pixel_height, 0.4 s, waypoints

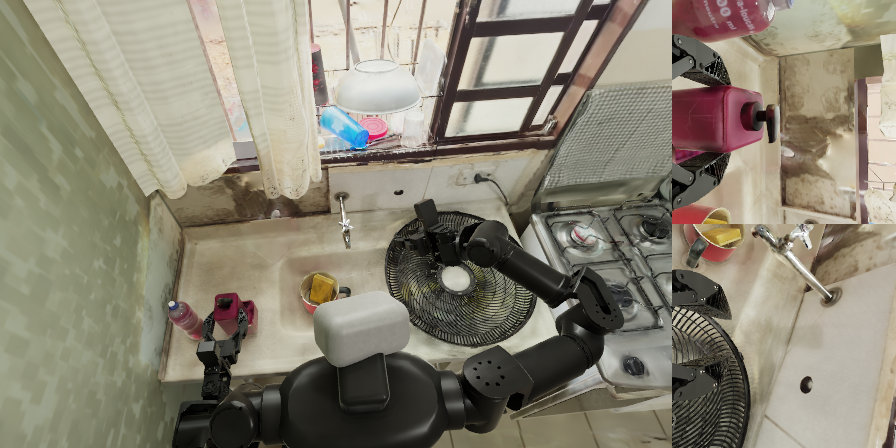R 188 1021 650, -33 71 62, 88 0 47, 42. L -351 1087 431, -8 20 98, 100 0 8, 69. Camera 1213, -2 83 56, 100 2 0

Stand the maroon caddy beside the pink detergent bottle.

R403235192500500500501 L226319106498500500477
